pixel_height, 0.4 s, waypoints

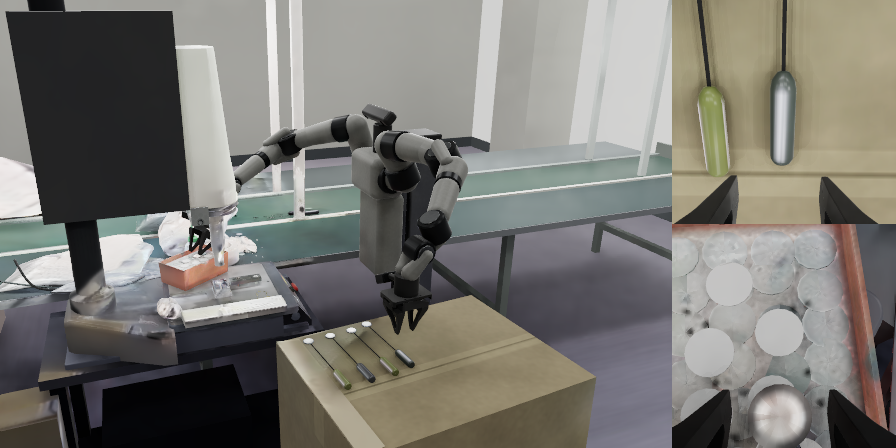R -460 748 1800, -41 78 -48, -76 0 65, 44. L 158 693 1201, 0 100 0, 90 0 43, 37. Base. Camera 867, 0 34 94, 100 0 0

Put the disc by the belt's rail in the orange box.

R199241148496501502501 L404327174500500500501 B500500500
